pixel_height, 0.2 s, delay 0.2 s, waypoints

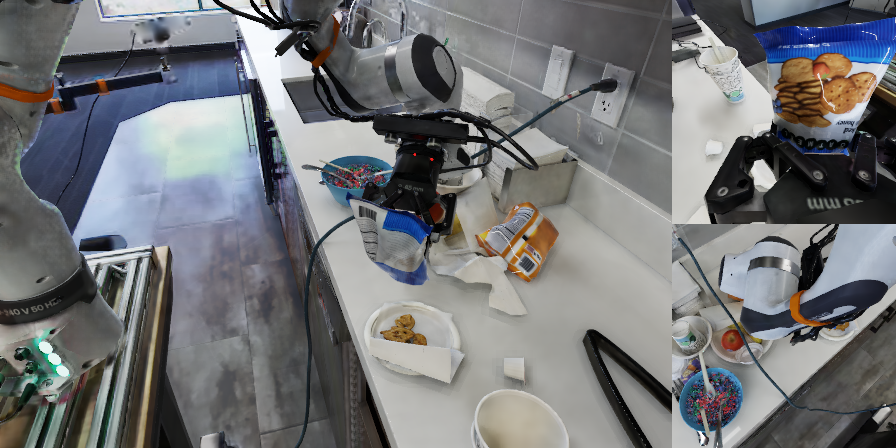R 75 403 514, -30 53 -79, -93 3 37, 80. Camera 564, -2 56 83, 100 3 0

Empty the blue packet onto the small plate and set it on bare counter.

R385228161519490497460
